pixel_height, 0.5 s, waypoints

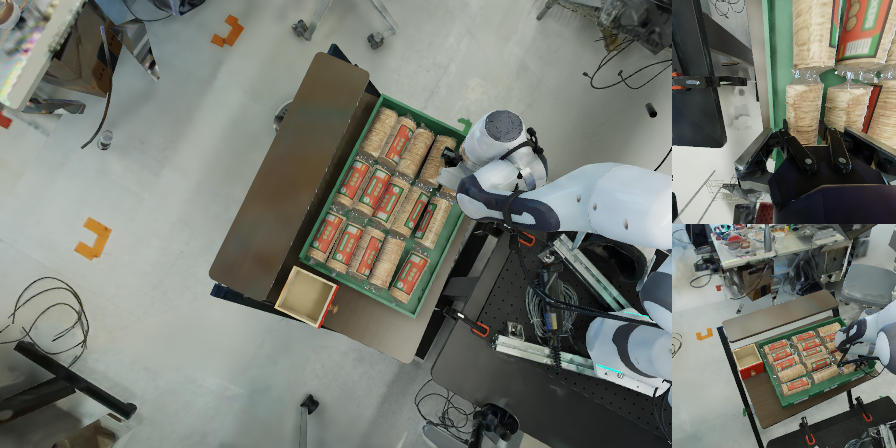R 327 1179 282, 3 100 -3, -90 4 44, 54. Camera 1225, 0 99 12, 100 0 0

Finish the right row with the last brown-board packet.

R458166065503501503515
